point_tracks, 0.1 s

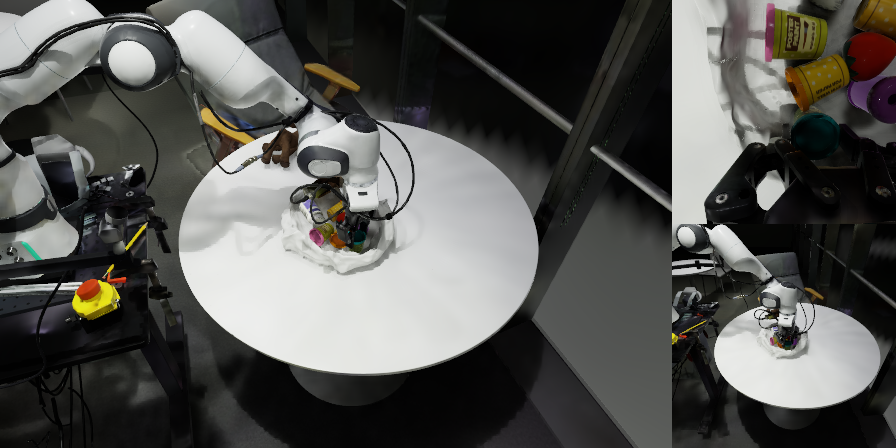R 52 36 1176, 0 71 70, 62 -55 56, 51. Camera 901, 0 -71 -70
0: (357.8, 203.6, 1.091)
1: (348.0, 245.9, 1.156)
2: (364.2, 230.4, 1.195)

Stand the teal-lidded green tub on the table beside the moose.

0: (357.7, 203.6, 1.091)
1: (352.6, 241.5, 1.167)
2: (359.7, 234.7, 1.184)
